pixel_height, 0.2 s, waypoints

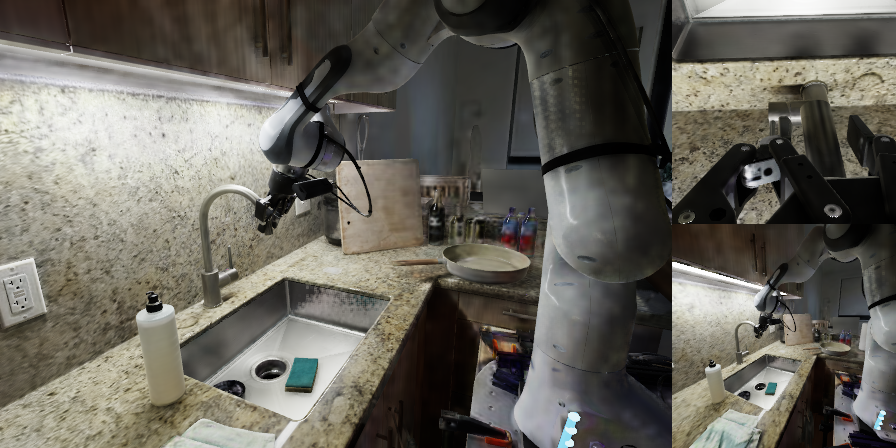R -184 227 877, -39 90 21, -46 0 -89, 45. Camera 476, 0 25 97, 100 2 0

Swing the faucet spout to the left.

R267227247499499500501
